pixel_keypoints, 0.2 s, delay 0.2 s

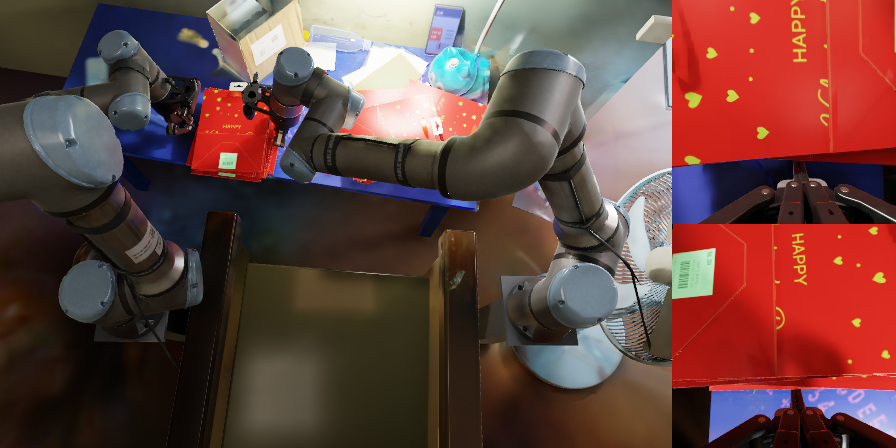R -144 -223 1191, -20 28 94, 14 -94 31, 0. L -376 -251 1217, 21 34 92, -15 94 -31, 0. Camera 1258, 0 -31 -95

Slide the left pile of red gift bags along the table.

R446338500442377500443367500 L334318500358362500360352500
